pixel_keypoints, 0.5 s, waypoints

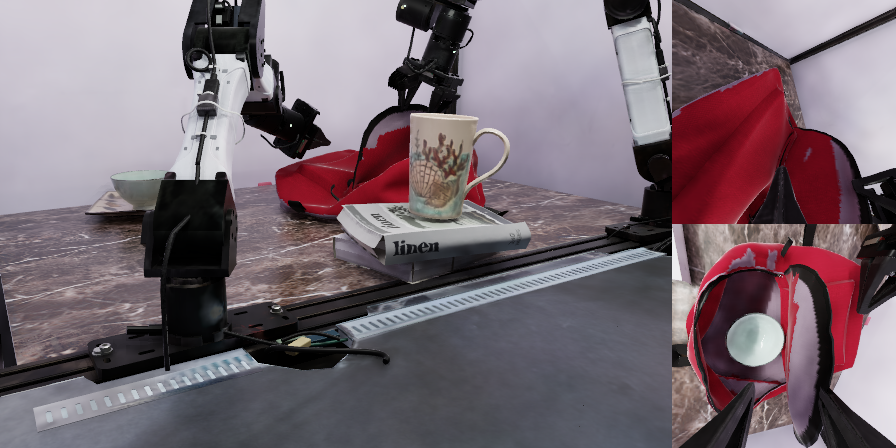R 152 -208 1127, -32 87 38, -70 -48 52, 63. L -23 -167 1198, 64 18 75, 50 -84 -22, 0. Camera 269, -1 -97 -25

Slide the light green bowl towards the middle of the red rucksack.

R599242509594348505558321508 L446349500491370500486383500
